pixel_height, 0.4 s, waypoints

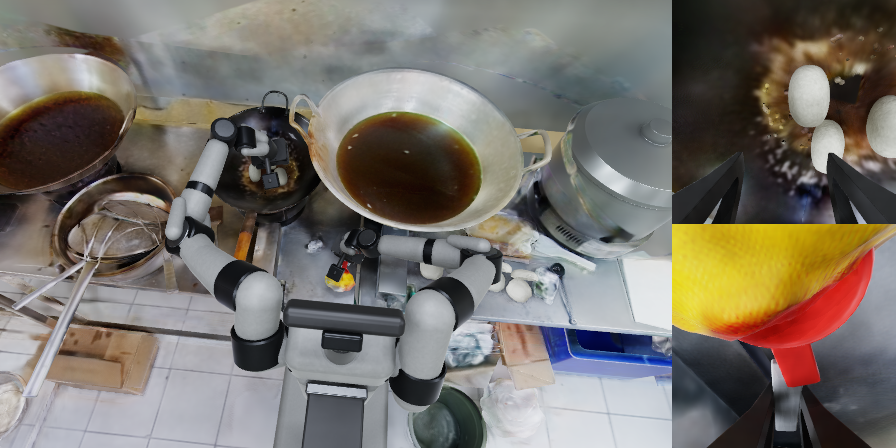R 66 1135 549, 10 98 14, -87 2 50, 14. L -163 926 763, 18 93 33, -97 22 -8, 52. Camera 1185, 1 86 51, 100 -1 0

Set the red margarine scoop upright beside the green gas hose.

R349257038501498501486 L278163259500500500501
